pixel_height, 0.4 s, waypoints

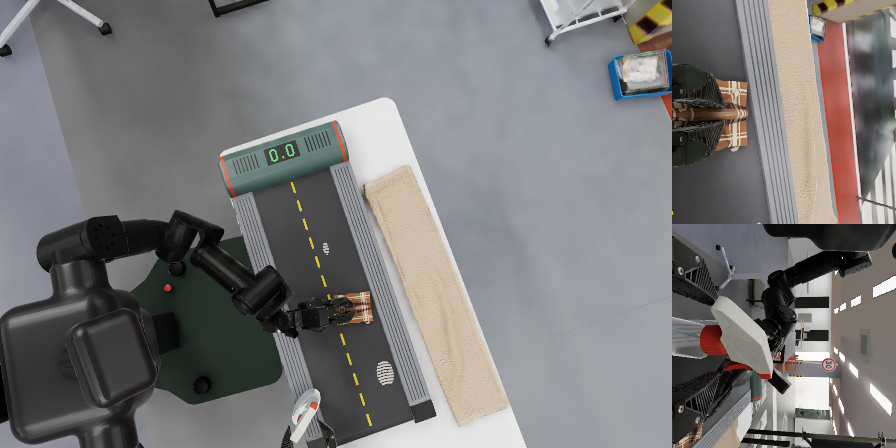R -73 1231 -336, -27 5 96, 96 0 27, 70. L 56 1393 -70, 81 58 10, 12 0 -99, 12. Camera 1477, 1 99 12, 100 -1 0

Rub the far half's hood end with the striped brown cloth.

R303421245500500500501 L357327080500504501488
